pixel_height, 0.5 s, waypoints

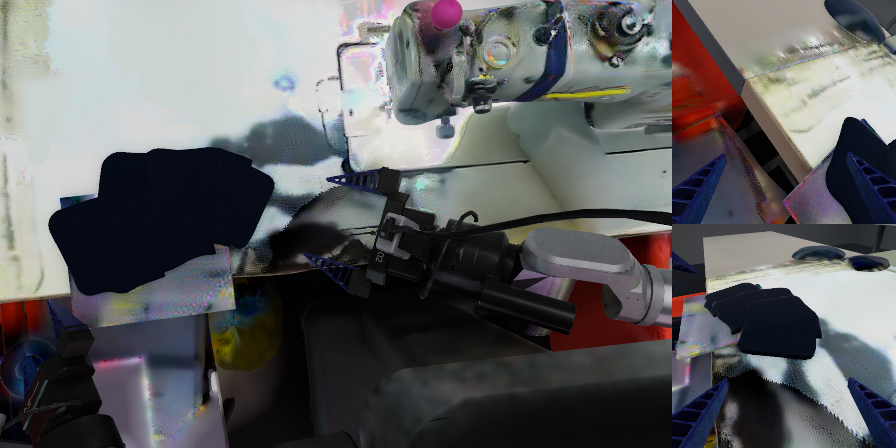R 16 655 27, -93 27 26, 28 4 96, 103. L -352 662 -126, -58 50 65, 50 -41 76, 103. Camera 705, 5 100 3, 100 -5 0

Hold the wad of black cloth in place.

R322218051500500500500 L094358041535480486500
